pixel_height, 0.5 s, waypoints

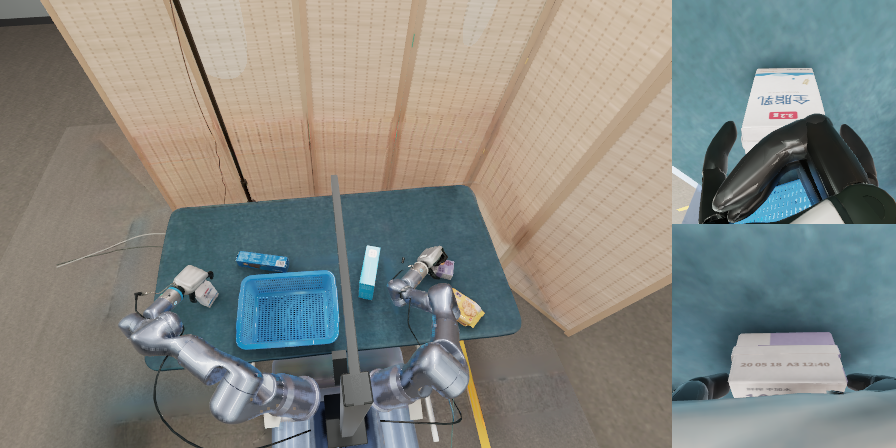R 406 1255 632, 40 91 -10, 26 -1 97, 86, tips -25 79 132, -33 150 135, -35 78 86, -47 79 69, -62 78 62. L -505 1188 513, 23 97 -10, 41 0 91, 89, tips 26 78 131, 38 153 133, 37 79 83, 48 81 66, 63 81 57. Camera 1277, -1 83 56, 100 1 0

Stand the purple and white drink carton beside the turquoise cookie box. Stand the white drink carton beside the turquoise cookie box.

R439268022500500500508t500500500i500500500 L202290087499500500506t500501500i500499500
